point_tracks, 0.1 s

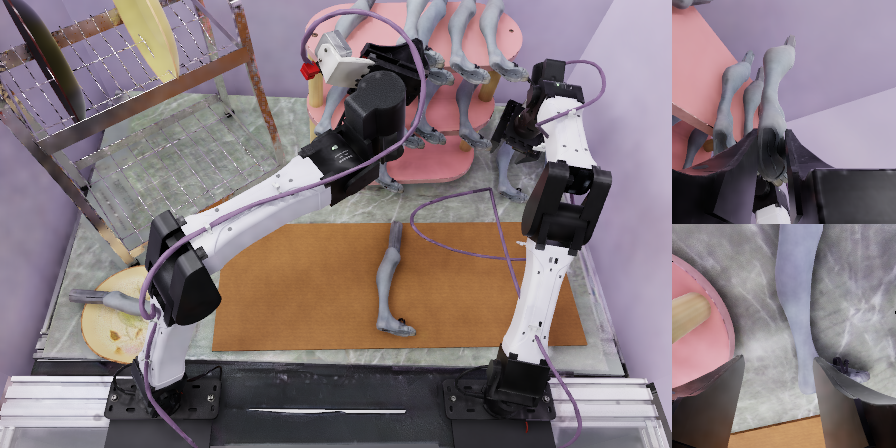R 391 -165 1117, 3 12 99, 90 43 -8, 57. L 111 -264 739, 9 -90 42, 38 -36 -85, 22. Camera 944, 3 -52 -86
0: (525.2, 136.5, 0.998)
1: (491.1, 145.2, 1.120)
2: (522.3, 159.3, 1.114)
10: (407.3, 114.0, 0.689)
11: (416.5, 40.5, 0.721)
12: (402.4, 58.8, 0.757)

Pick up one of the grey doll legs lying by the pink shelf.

0: (526.4, 136.5, 1.009)
1: (497.4, 146.6, 1.133)
2: (530.0, 157.8, 1.120)
10: (403.2, 111.3, 0.713)
11: (402.5, 48.3, 0.762)
12: (395.5, 57.1, 0.778)
